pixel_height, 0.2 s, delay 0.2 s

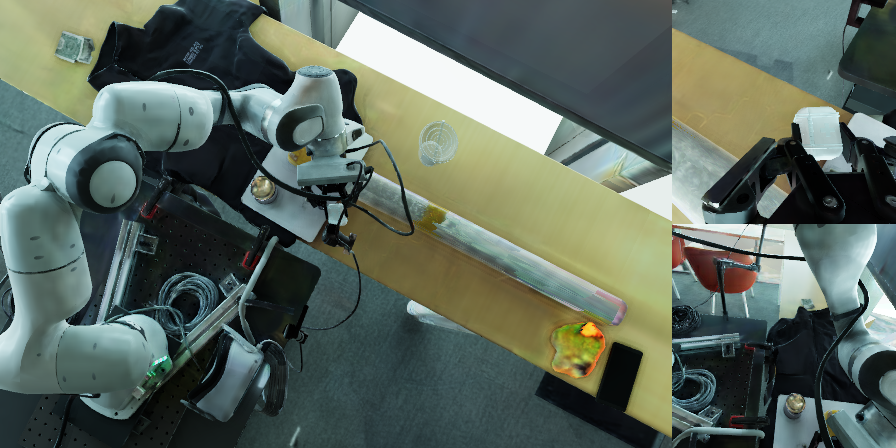R 9 1384 206, 13 71 -69, -99 9 -9, 40. Camera 1480, 1 99 13, 100 -1 0

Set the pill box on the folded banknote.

R274182123502519502490
